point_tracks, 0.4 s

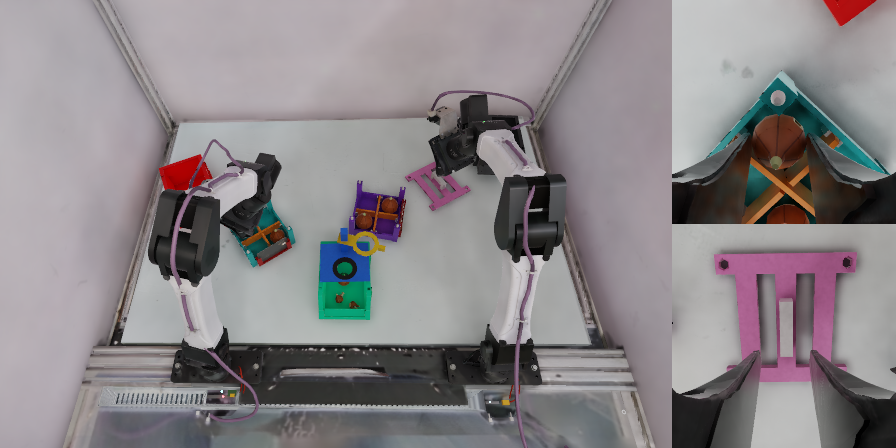R 292 -151 1093, -24 2 97, 87 -44 22, 36. L -244 8 1066, -54 32 78, 23 -84 50, 39. Camera 968, -3 -50 -87
0: (469.4, 160.0, 0.977)
1: (436.1, 172.1, 1.087)
2: (452.9, 163.5, 1.099)
10: (261.1, 211.4, 0.972)
11: (246.8, 217.9, 1.081)
12: (239.1, 236.7, 1.051)

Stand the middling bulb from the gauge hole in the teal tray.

0: (469.4, 160.0, 0.977)
1: (436.2, 172.1, 1.087)
2: (452.8, 163.6, 1.099)
10: (262.2, 212.1, 0.981)
11: (245.7, 224.8, 1.080)
12: (243.1, 231.2, 1.070)
